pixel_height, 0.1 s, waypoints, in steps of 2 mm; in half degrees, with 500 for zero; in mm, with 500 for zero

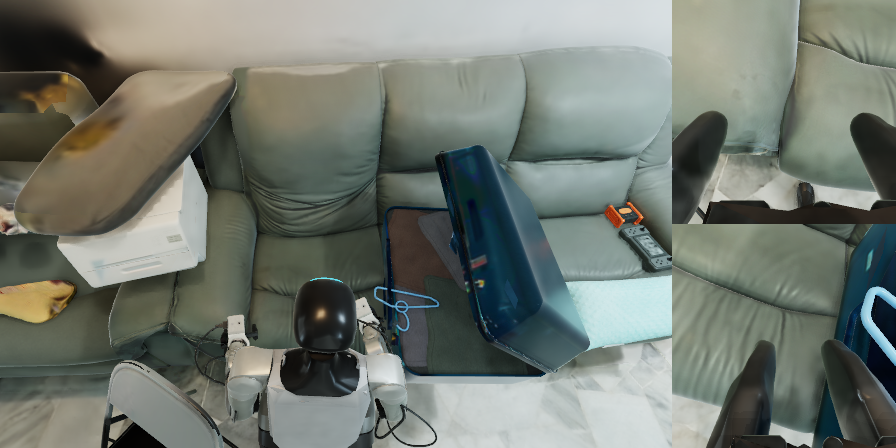R 77 1198 441, -11 64 76, 91 -24 33, 30. L -324 1227 391, -18 68 71, 98 9 16, 78. Camera 1846, -1 84 54, 100 1 0

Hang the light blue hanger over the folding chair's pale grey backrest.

R367309327503494480501
